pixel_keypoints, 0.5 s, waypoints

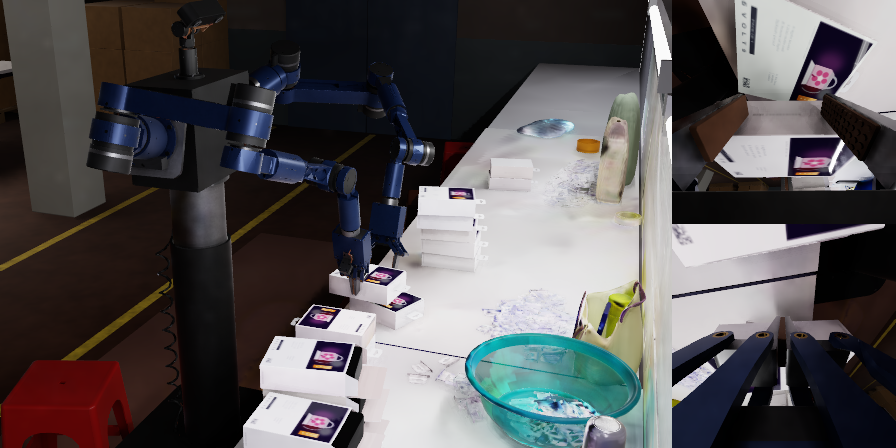R 48 159 1937, 8 78 62, -88 -24 41, 0. L 115 128 2062, -14 99 7, 88 16 -44, 70. Camera 946, 0 -94 -34

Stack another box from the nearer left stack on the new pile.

R513541486520598486512595486 L544506486554579487522569485
